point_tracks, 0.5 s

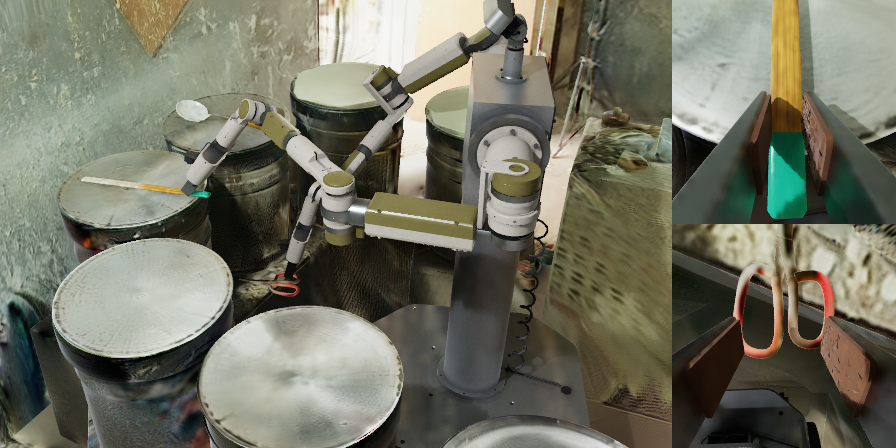R -136 135 2358, -26 77 58, 18 -55 81, 51. L -371 -92 1975, -55 57 61, 30 -54 78, 18. Camera 1967, 0 -83 -56
0: (300.5, 238.6, 2.288)
1: (288.4, 275.9, 2.329)
2: (293.8, 261.7, 2.387)
10: (211.3, 158.2, 1.901)
11: (193.0, 183.7, 1.990)
12: (186.2, 191.4, 1.960)

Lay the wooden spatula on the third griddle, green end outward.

0: (299.1, 241.1, 2.297)
1: (287.5, 277.0, 2.342)
2: (292.0, 265.1, 2.391)
10: (211.4, 158.3, 1.902)
11: (195.4, 181.0, 2.000)
12: (183.7, 194.2, 1.949)
